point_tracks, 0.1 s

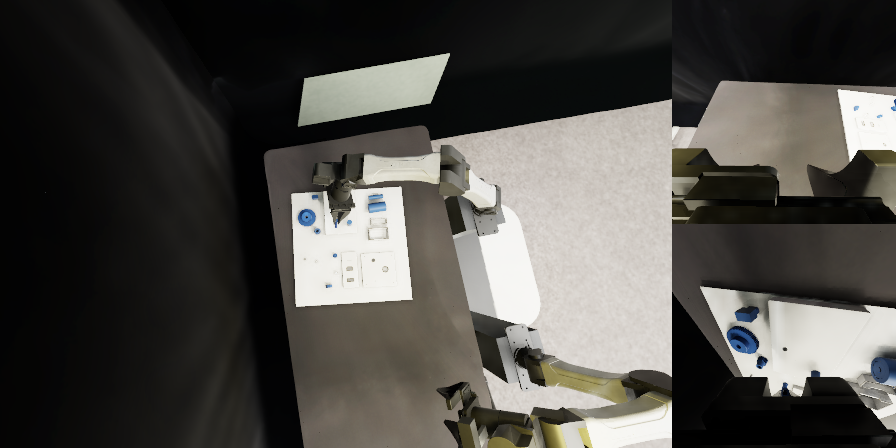R 1 -9 996, -20 49 85, 96 -5 26, 9. L 270 450 769, -72 23 65, -19 -97 14, 73. Camera 1058, -1 -16 -99
0: (344.8, 200.7, 0.894)
1: (331.9, 221.5, 0.993)
2: (340.8, 221.0, 1.000)
10: (496.6, 413.8, 0.691)
11: (440.8, 386.3, 0.776)
12: (449.8, 425.8, 0.763)

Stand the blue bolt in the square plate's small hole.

0: (352.1, 206.9, 0.870)
1: (335.3, 225.8, 0.967)
2: (340.8, 224.4, 0.976)
10: (496.5, 413.8, 0.691)
11: (440.8, 386.3, 0.776)
12: (449.8, 425.7, 0.763)
